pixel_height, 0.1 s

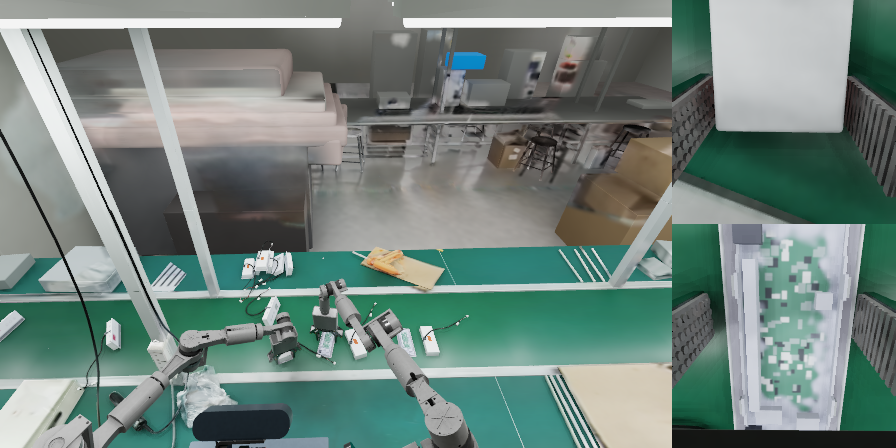R -39 1224 905, 2 99 10, 99 0 -16, 68. L -208 1222 813, -9 98 19, 90 0 44, 61. Camera 1229, 0 57 82, 100 0 0

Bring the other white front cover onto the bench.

R327339005500500500483 L285358007500500500490
